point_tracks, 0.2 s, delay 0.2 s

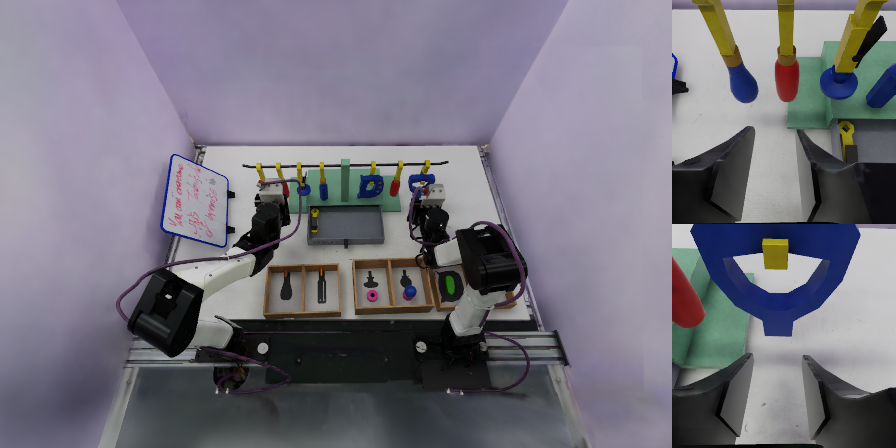R 275 -65 1058, -1 -73 68, 100 -2 0, 42. L -178 -60 965, -3 -70 72, 100 -1 3, 36. Camera 950, -1 -52 -86
0: (426.2, 231.6, 0.976)
1: (409.5, 204.7, 1.058)
2: (428.2, 204.4, 1.058)
10: (272.8, 232.5, 0.879)
11: (286.6, 204.0, 0.966)
12: (267.9, 204.2, 0.965)

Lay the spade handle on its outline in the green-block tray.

0: (426.2, 231.6, 0.976)
1: (409.4, 204.7, 1.058)
2: (428.3, 204.4, 1.058)
10: (257.3, 226.4, 0.886)
11: (271.6, 192.1, 0.950)
12: (252.7, 192.4, 0.950)
